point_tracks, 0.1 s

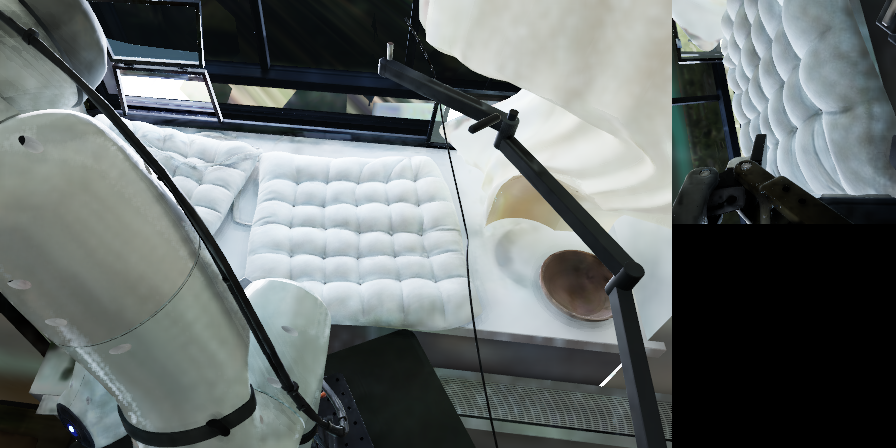R -124 137 880, 54 -30 79, -26 83 49, 88. Camera 849, 0 -64 -77
0: (211.8, 337.7, 0.785)
1: (269.4, 279.8, 0.853)
2: (257.0, 327.7, 0.906)

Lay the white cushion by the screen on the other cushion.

0: (221.5, 345.6, 0.829)
1: (275.7, 290.2, 0.898)
2: (264.1, 335.8, 0.950)
